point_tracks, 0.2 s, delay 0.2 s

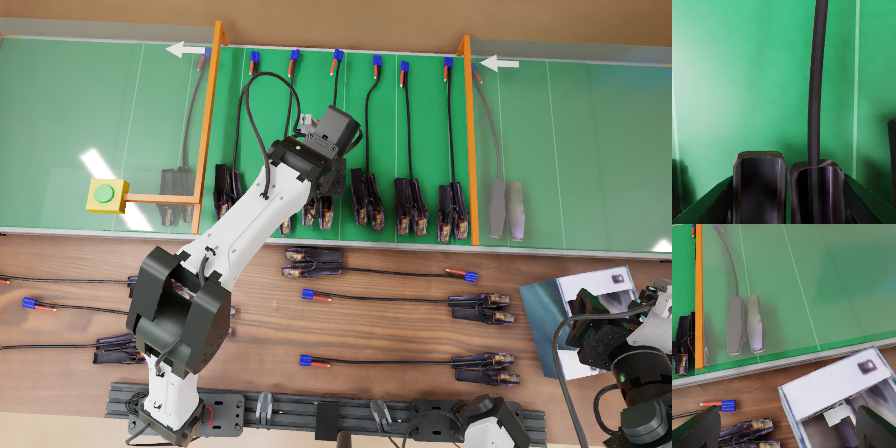R 364 107 575, 17 -56 81, 97 23 -4, 67. L -32 -88 823, 2 -6 100, 100 3 -1, 49. Camera 858, 2 -25 -97
0: (645.8, 381.0, 0.478)
1: (576.6, 296.2, 0.577)
2: (641.4, 311.8, 0.573)
10: (315.3, 174.5, 0.704)
11: (337.4, 178.6, 0.823)
12: (301.2, 177.4, 0.824)

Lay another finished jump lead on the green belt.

0: (645.9, 381.1, 0.478)
1: (576.7, 296.2, 0.577)
2: (641.5, 311.7, 0.573)
10: (313.4, 177.0, 0.722)
11: (328.0, 179.6, 0.842)
12: (302.4, 179.5, 0.841)
